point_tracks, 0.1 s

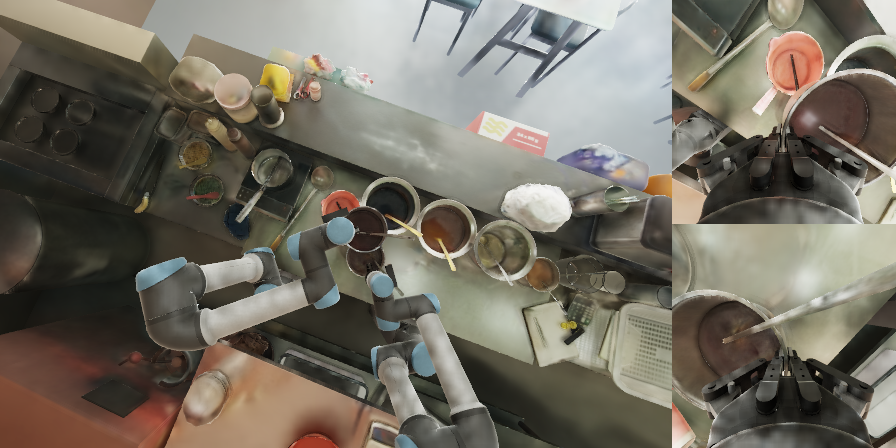R 156 236 1140, -1 9 100, 25 96 -8, 5. L 27 49 967, 5 11 99, 94 -34 -1, 5. Camera 1257, 0 -13 -99
0: (374.5, 279.2, 1.020)
1: (369.5, 273.1, 1.141)
2: (371.0, 278.5, 1.139)
10: (342.3, 234.5, 0.848)
11: (346.1, 235.5, 0.967)
12: (340.0, 237.7, 0.967)

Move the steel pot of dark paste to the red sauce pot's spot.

0: (360.5, 281.8, 1.023)
1: (357.3, 275.7, 1.143)
2: (358.1, 280.0, 1.142)
10: (342.2, 234.5, 0.848)
11: (345.5, 235.8, 0.967)
12: (340.6, 237.5, 0.967)
